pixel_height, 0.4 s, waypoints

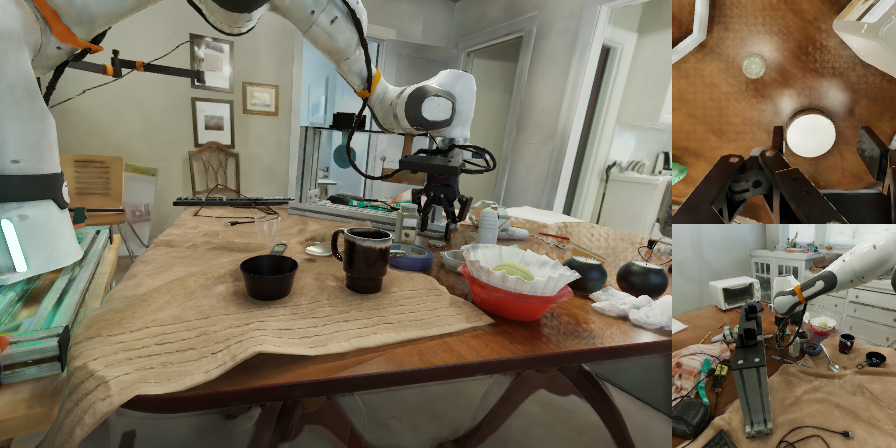R 251 174 761, 3 100 4, -72 -1 69, 55. Camera 210, 2 22 97, 100 -8 0

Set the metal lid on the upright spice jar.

R437242009501500498500
